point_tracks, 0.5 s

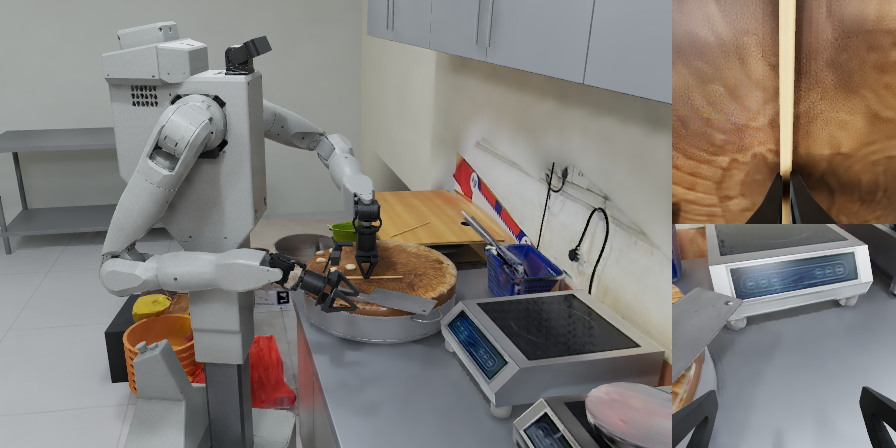R 46 199 1604, 92 38 3, -10 32 -94, 89. L 93 157 1883, 0 94 35, 1 -35 94, 5. Camera 935, 0 -94 -34
0: (311.3, 282.3, 1.600)
1: (355.1, 290.9, 1.655)
2: (351.9, 309.1, 1.552)
10: (366.9, 238.8, 1.842)
11: (365.9, 273.3, 1.895)
12: (366.3, 276.7, 1.872)

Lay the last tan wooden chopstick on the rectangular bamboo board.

10: (367.7, 229.6, 1.831)
11: (367.1, 265.1, 1.880)
12: (367.4, 267.7, 1.862)
